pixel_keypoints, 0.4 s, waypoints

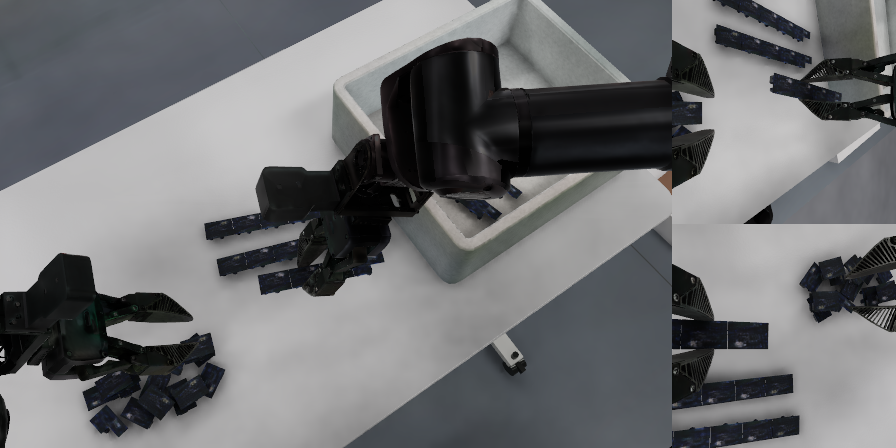R -37 66 810, -41 50 76, -23 -86 45, 26. L -179 131 758, 70 11 71, 31 84 -44, 32. Camera 834, 0 -46 -89

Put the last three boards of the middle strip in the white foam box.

R512505497473584505470563490 L275635519372666517365613514
